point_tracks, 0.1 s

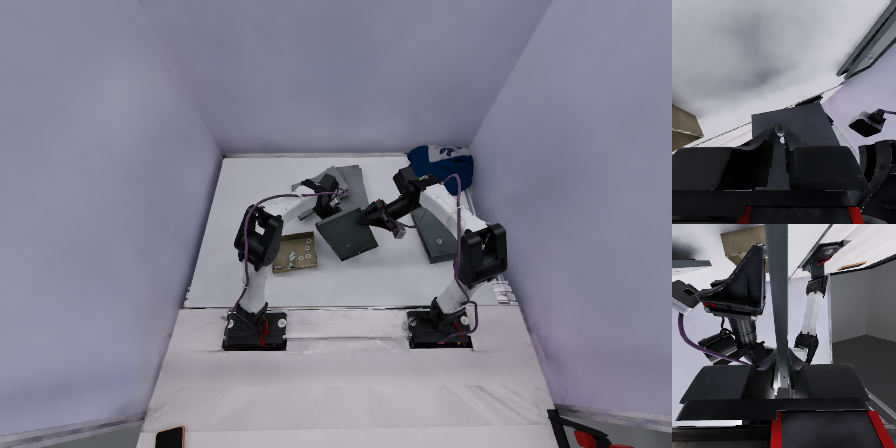R 77 -9 844, -82 47 32, 19 76 -62, 11. L 37 52 969, 55 58 60, 82 -49 -29, 15. Camera 969, 0 -50 -87
0: (395.1, 202.1, 0.805)
1: (359.4, 217.3, 0.854)
2: (361.8, 224.9, 0.834)
10: (327.0, 218.8, 0.897)
11: (350.4, 236.3, 0.964)
12: (342.2, 241.0, 0.974)

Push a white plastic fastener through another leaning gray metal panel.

0: (395.1, 202.1, 0.806)
1: (359.9, 218.8, 0.851)
2: (361.5, 223.6, 0.838)
10: (326.0, 217.6, 0.890)
11: (348.3, 235.6, 0.960)
12: (343.6, 238.3, 0.966)
